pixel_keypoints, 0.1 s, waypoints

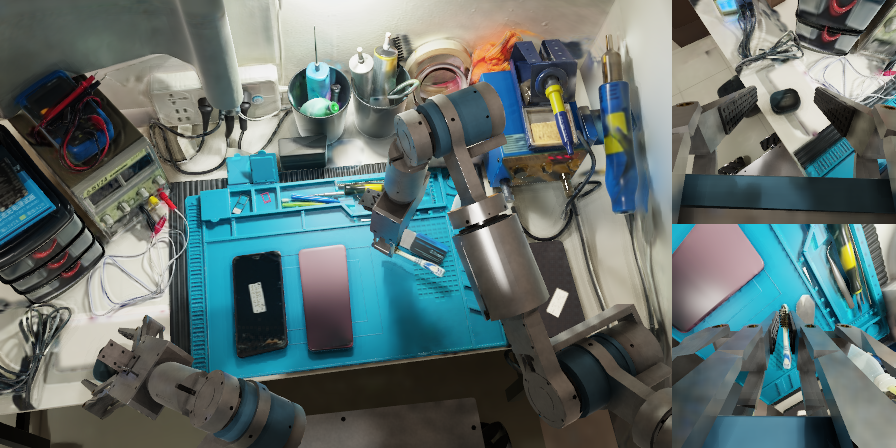R 84 32 1043, 1 34 94, 51 -81 29, 12. L -319 188 943, -57 5 82, 48 -79 38, 74. Camera 1000, 0 -43 -90

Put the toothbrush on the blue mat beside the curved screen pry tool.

R587531486575578488585565483 L300718499294656500251746499
